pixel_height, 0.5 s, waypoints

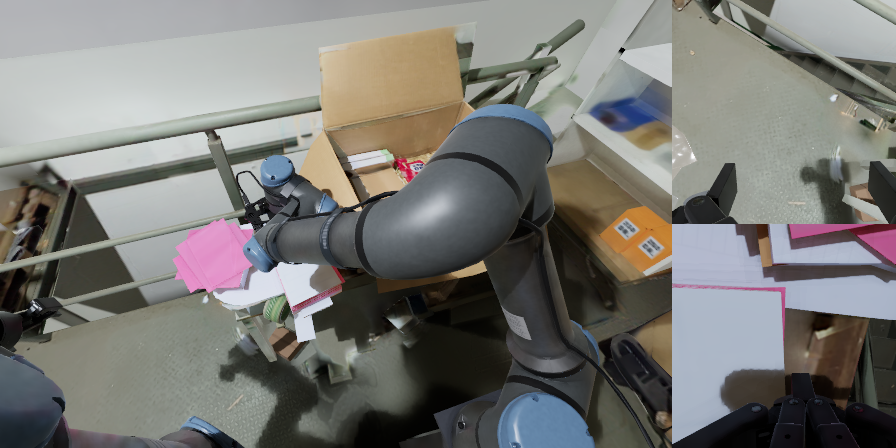R -152 771 550, -8 99 15, -46 -17 87, 0. L -631 651 216, -30 89 35, 64 -9 77, 88. Camera 842, 0 80 60, 100 0 0

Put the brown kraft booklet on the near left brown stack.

R290240076500500500501 L036330191500500500500
